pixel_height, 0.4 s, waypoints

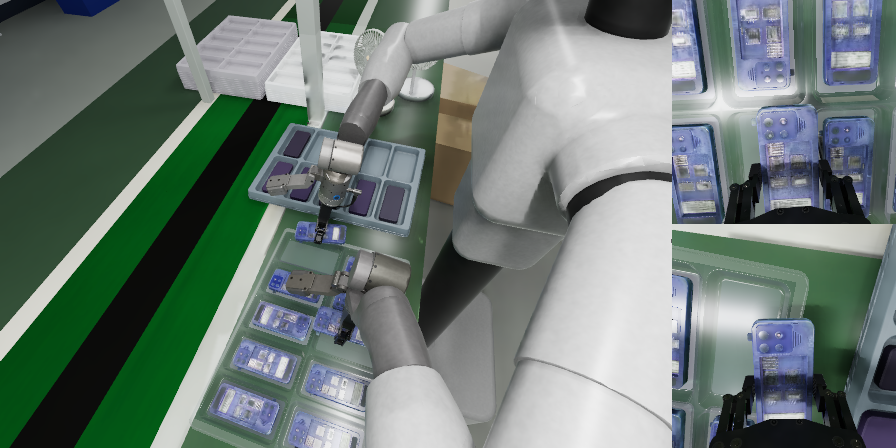R -41 650 447, -20 98 2, 12 0 99, 55. L 15 659 212, -19 98 6, 29 0 96, 55. Camera 714, 0 81 58, 100 0 0

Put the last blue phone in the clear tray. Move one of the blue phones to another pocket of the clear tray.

R313238059500512500459 L347331053500501500460
